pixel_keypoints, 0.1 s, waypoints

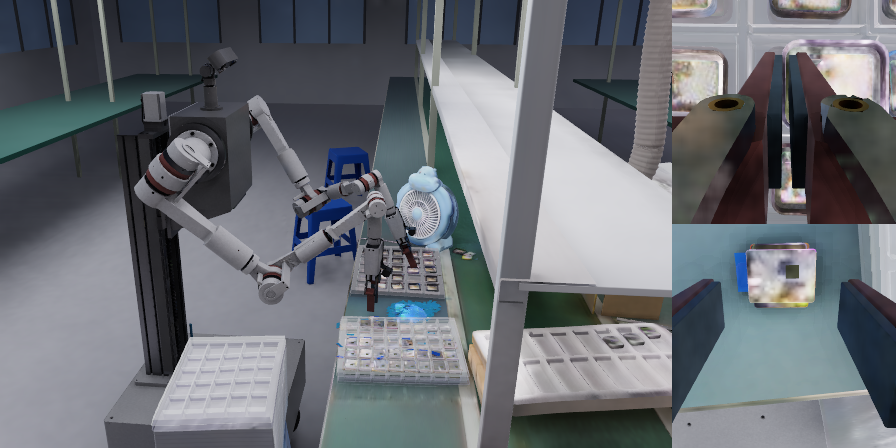R 106 230 1760, 0 94 35, -23 34 -91, 47. L 254 128 2009, 40 88 27, -10 33 -94, 3. Camera 866, 0 -94 -34

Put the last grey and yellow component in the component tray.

R537566500538613503534631498 L564512502577560504577558500
